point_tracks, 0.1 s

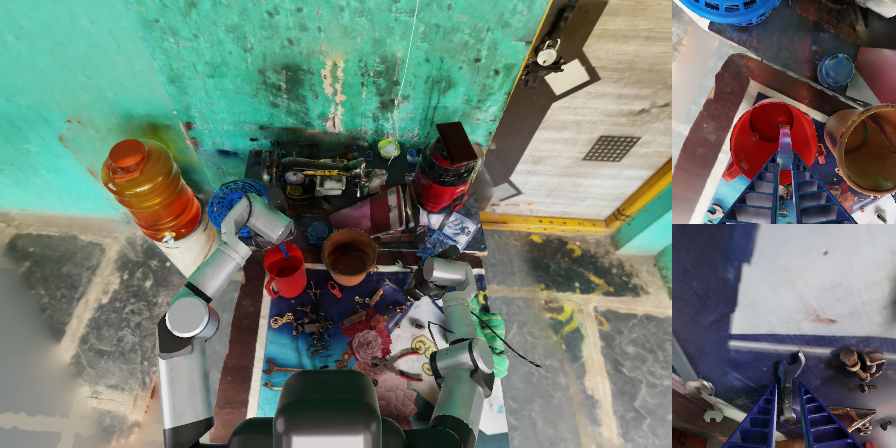R 231 226 1362, -22 36 90, -52 74 -43, 21. L -164 55 1172, -1 21 98, 91 -41 10, 13. Camera 1310, -1 -50 -87
0: (418.3, 282.2, 1.253)
1: (406.5, 285.5, 1.371)
2: (401.1, 295.4, 1.353)
10: (274.4, 235.5, 1.054)
11: (285.2, 240.5, 1.173)
12: (274.8, 245.1, 1.170)

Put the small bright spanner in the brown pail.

0: (418.3, 282.1, 1.254)
1: (406.6, 285.4, 1.371)
2: (401.3, 295.1, 1.354)
10: (275.6, 238.8, 1.069)
11: (284.1, 244.4, 1.187)
12: (277.8, 247.2, 1.185)
